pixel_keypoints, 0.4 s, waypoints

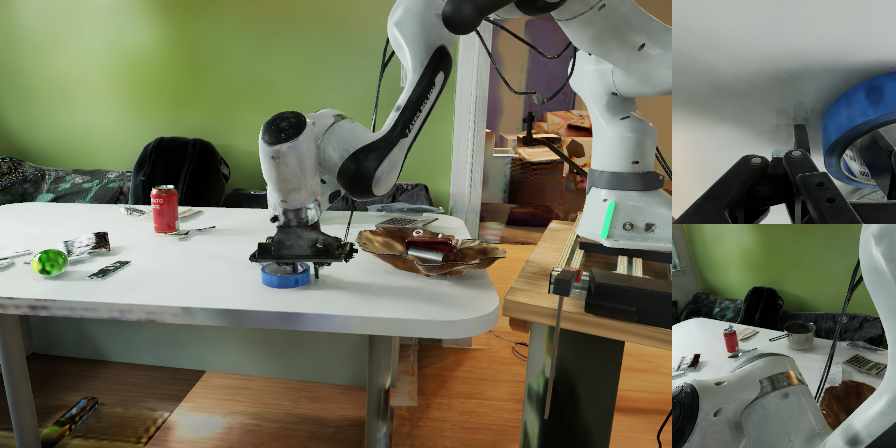R -58 94 965, 5 69 72, -100 0 8, 39. Camera 352, 0 -97 -25

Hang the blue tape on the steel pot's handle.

R466509504475571506466571502
